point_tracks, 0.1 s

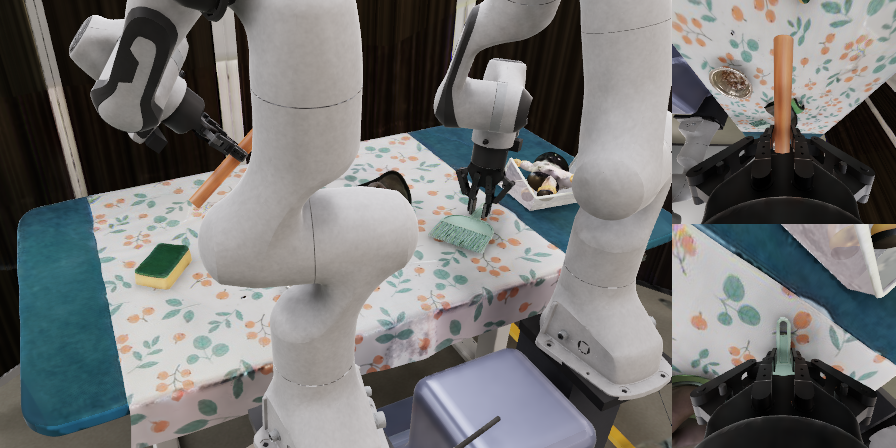R 325 -37 1380, -7 89 44, 84 29 -46, 22. L -190 -140 1138, 60 45 66, -46 -48 75, 25. Camera 747, 0 -84 -54
0: (489.0, 158.0, 1.327)
1: (470.6, 205.3, 1.390)
2: (488.1, 210.5, 1.371)
10: (185.4, 112.8, 1.059)
11: (230.7, 144.7, 1.155)
12: (238.6, 154.0, 1.122)

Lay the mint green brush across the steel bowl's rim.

0: (488.9, 143.9, 1.303)
1: (474.6, 194.0, 1.360)
2: (483.3, 196.5, 1.351)
10: (185.4, 112.8, 1.059)
11: (232.8, 147.1, 1.146)
12: (236.4, 151.5, 1.131)
